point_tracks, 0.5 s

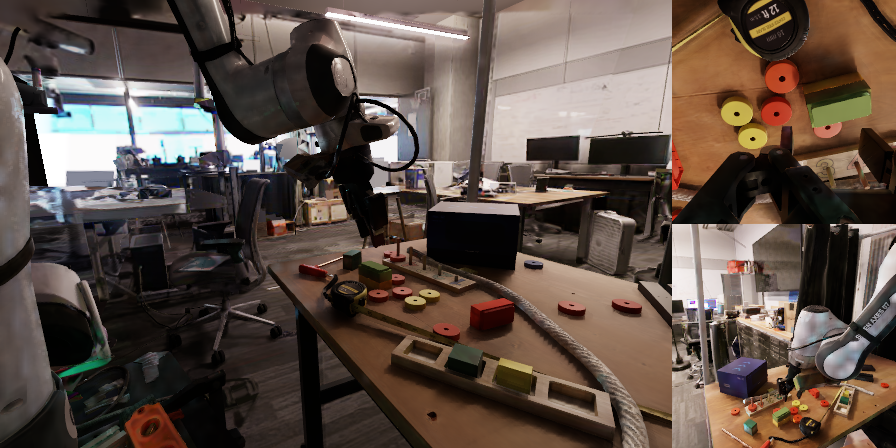R 64 23 600, 27 90 35, -34 -26 91, 49. Camera 255, -3 -98 -20
0: (354.7, 173.7, 0.557)
1: (379.9, 242.5, 0.569)
2: (363.4, 231.5, 0.631)

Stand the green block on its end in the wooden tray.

0: (341.1, 181.0, 0.637)
1: (369.4, 236.3, 0.665)
2: (346.6, 229.8, 0.717)
